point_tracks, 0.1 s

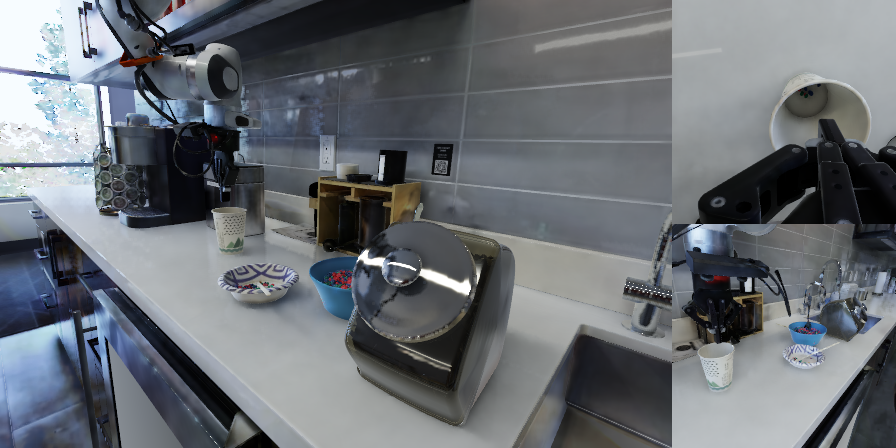R -281 -69 870, -5 97 23, -62 -21 76, 1. Camera 280, 3 -98 -22
0: (224.0, 148.2, 0.842)
1: (226.7, 197.3, 0.862)
2: (223.6, 196.0, 0.878)

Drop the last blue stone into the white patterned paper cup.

0: (226.9, 154.1, 0.855)
1: (230.0, 202.3, 0.874)
2: (227.3, 201.2, 0.889)
